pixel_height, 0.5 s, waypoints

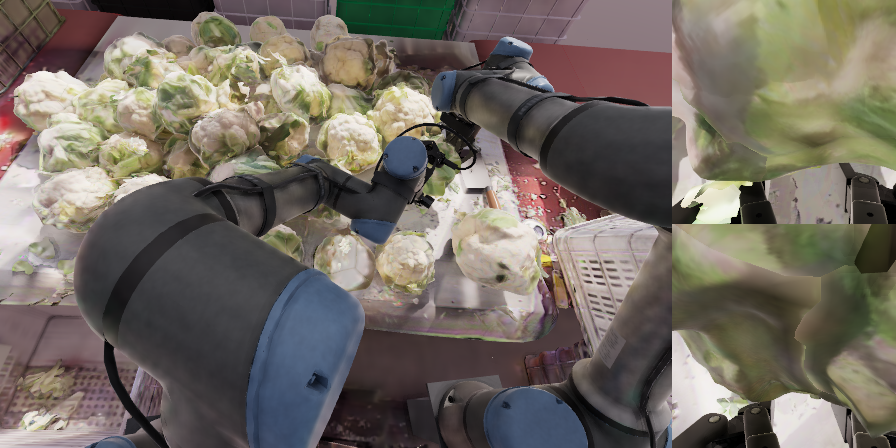R 332 680 588, -22 95 -21, -68 1 73, 40. L 221 685 471, 28 90 35, 78 0 -62, 44. Camera 760, 4 87 49, 100 -4 0

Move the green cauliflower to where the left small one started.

R428167076501503500499 L393200070502503499499
